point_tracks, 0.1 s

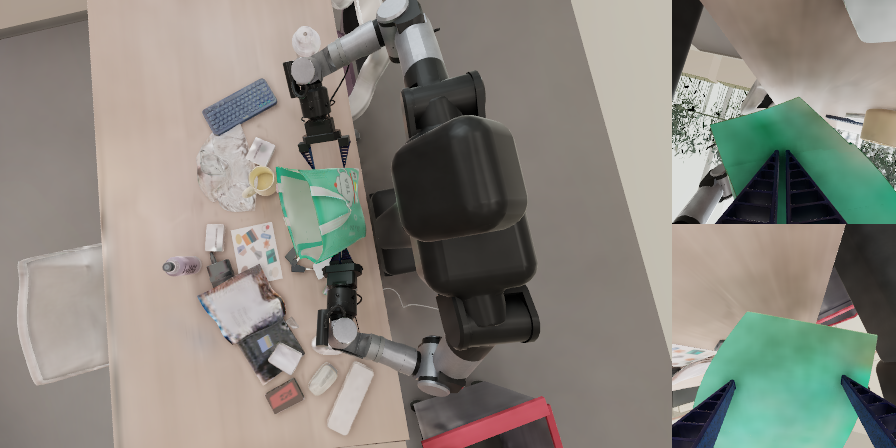R -23 -188 964, 20 84 50, 96 -7 -26, 100. L 19 67 960, 3 -83 56, -96 14 25, 9. Camera 1094, 0 -10 -100
0: (320.6, 129.4, 0.904)
1: (311.5, 168.5, 0.980)
2: (346.7, 164.1, 0.948)
10: (341.3, 279.2, 0.893)
11: (337.6, 245.3, 0.964)
12: (346.1, 244.2, 0.957)

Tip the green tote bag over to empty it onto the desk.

0: (324.5, 123.5, 0.907)
1: (312.0, 161.9, 0.981)
2: (347.5, 158.9, 0.966)
10: (341.9, 265.9, 0.892)
11: (336.3, 234.4, 0.968)
12: (345.0, 233.4, 0.964)
